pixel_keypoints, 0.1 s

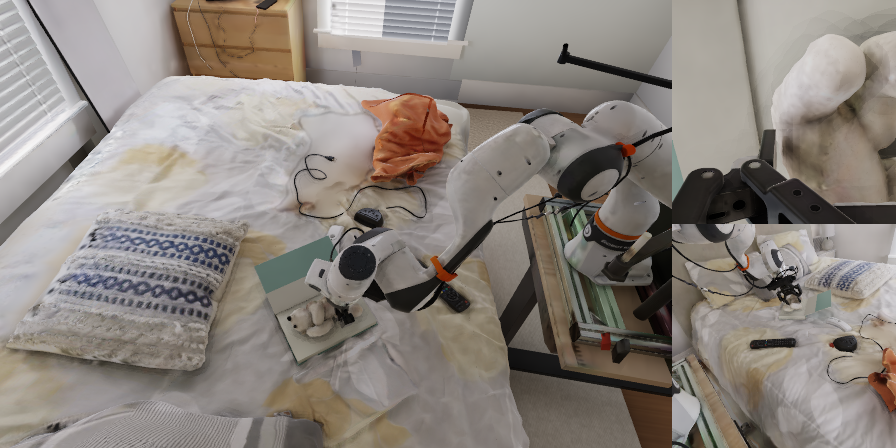R -6 217 1018, -14 42 90, 37 86 -35, 76. Camera 962, 0 -67 -74

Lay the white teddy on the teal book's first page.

R505600482492596483505642485
